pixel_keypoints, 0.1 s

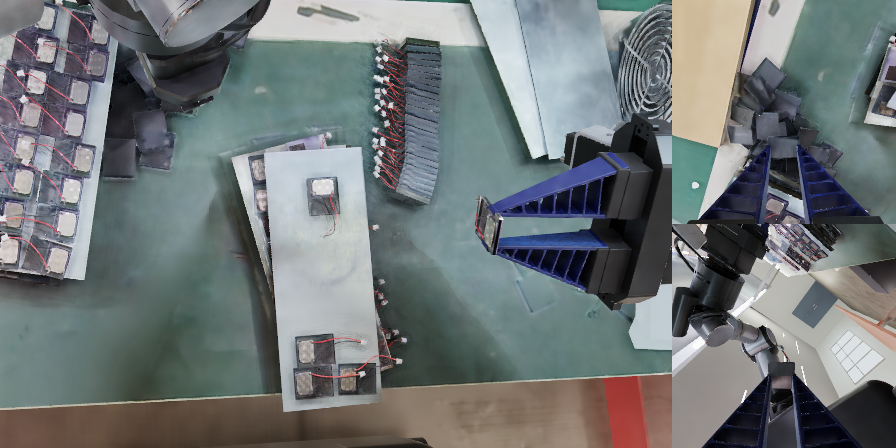R 100 1 545, -97 1 -23, -10 89 45, 22. L -130 -130 693, -11 6 99, 42 91 -1, 28. Camera 727, 22 -13 -97

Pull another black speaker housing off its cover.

R837501500669464503659542498 L320187516342290513321216513
